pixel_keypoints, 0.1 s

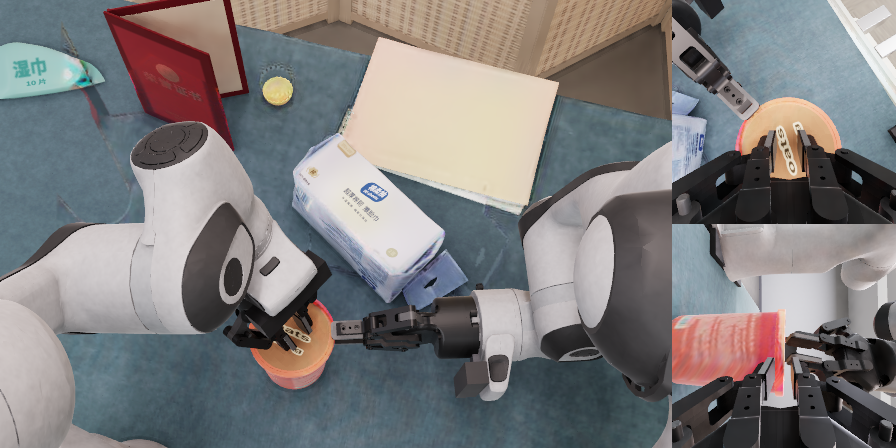R 14 132 898, -100 5 -2, 0 -39 -92, 17. L -51 125 874, 28 59 76, -68 68 -28, 20. Camera 1005, 0 -38 -92

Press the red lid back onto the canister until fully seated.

R608655500510668504510654495 L420578503447674504467642502
